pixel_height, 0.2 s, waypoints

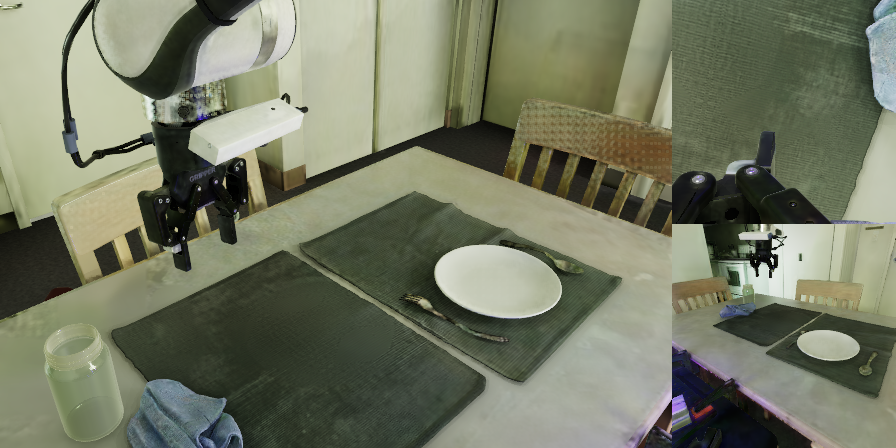R -154 377 579, 4 100 -7, -56 -4 -83, 72. Camera 565, 0 50 86, 100 0 0

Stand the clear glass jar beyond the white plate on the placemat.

R172253195504500507501
